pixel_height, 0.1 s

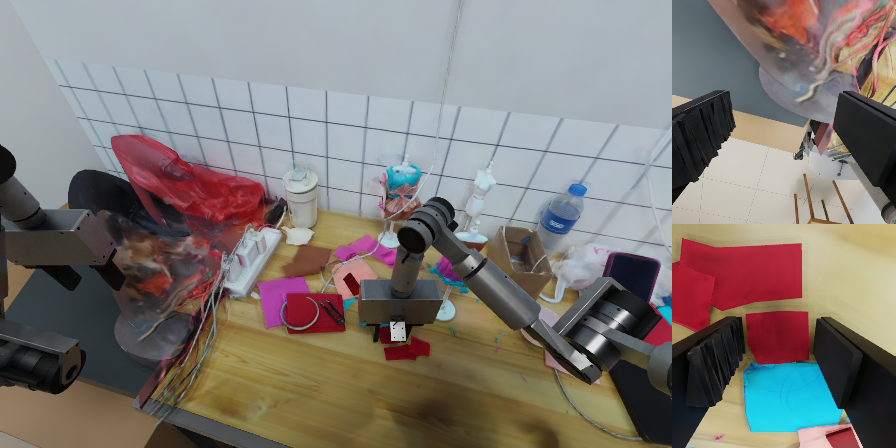R 118 636 335, 0 100 1, -100 0 0, 51. L -438 479 354, 0 100 8, 100 0 1, 72. Base. Camera 648, 0 69 73, 100 -1 0

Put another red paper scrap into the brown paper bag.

R390334012500500500495 L094280170 B500500500
